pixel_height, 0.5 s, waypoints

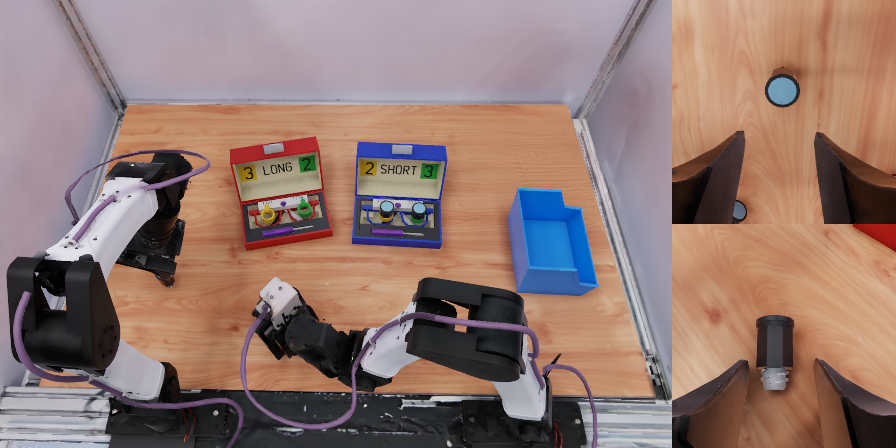R -134 915 360, -69 36 63, 66 -4 75, 49. L -331 839 445, -43 90 1, 2 0 100, 50. Camera 942, -2 85 53, 100 2 0

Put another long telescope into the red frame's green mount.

R304310081500502483489 L167261102500501501500
